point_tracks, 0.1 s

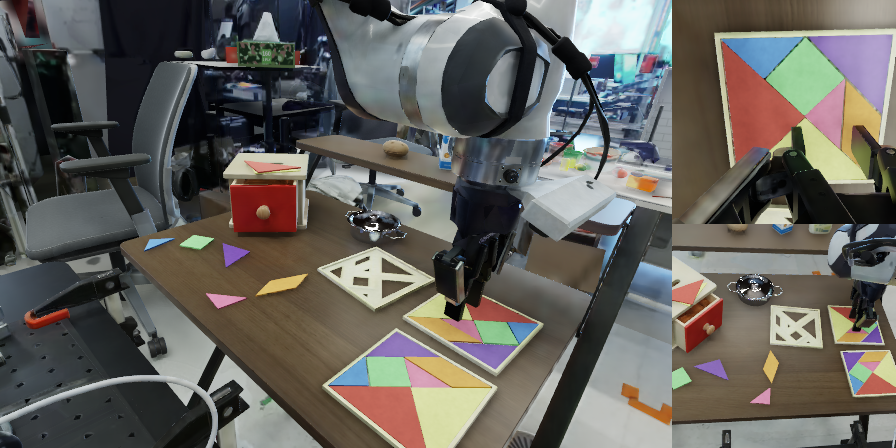R 162 101 487, -4 91 42, -73 26 -63, 41. Camera 318, 4 -91 -41
0: (482.4, 216.7, 0.437)
1: (476.1, 294.5, 0.506)
2: (450.9, 313.3, 0.468)

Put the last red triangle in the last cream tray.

0: (416.4, 188.8, 0.420)
1: (423.4, 269.0, 0.500)
2: (382.1, 297.5, 0.438)
